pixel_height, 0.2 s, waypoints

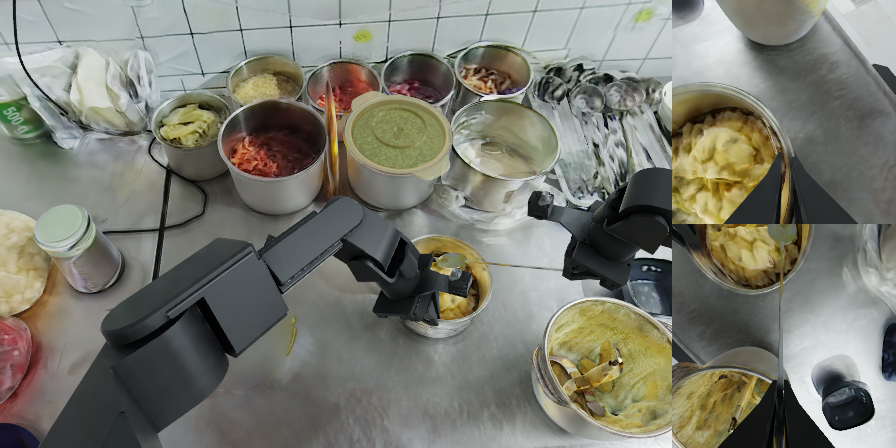R 321 609 332, -11 99 7, 50 0 86, 5. L 143 709 308, 56 79 -24, -40 0 -91, 7. Camera 790, 0 83 56, 100 0 0

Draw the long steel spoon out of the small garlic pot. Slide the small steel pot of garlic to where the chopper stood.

R573270183500500500495 L432318081500500500493
